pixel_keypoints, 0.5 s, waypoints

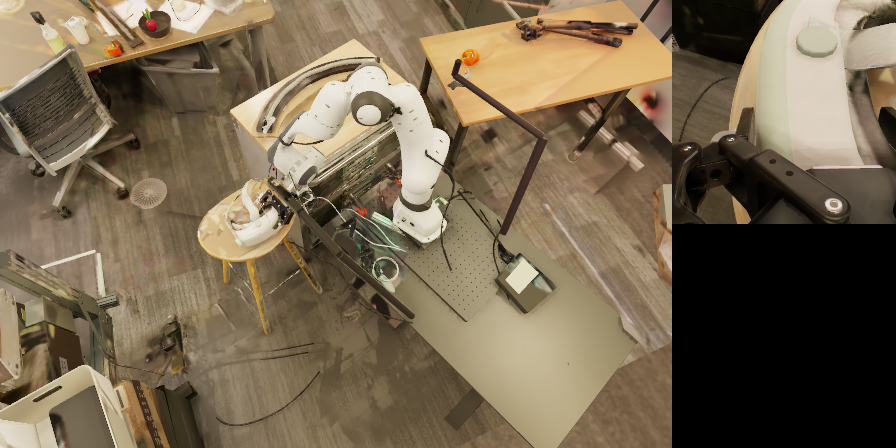R -268 -10 1669, -59 76 28, -68 -65 34, 87. Camera 1584, 0 -46 -89

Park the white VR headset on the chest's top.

R448461501436505506426487498
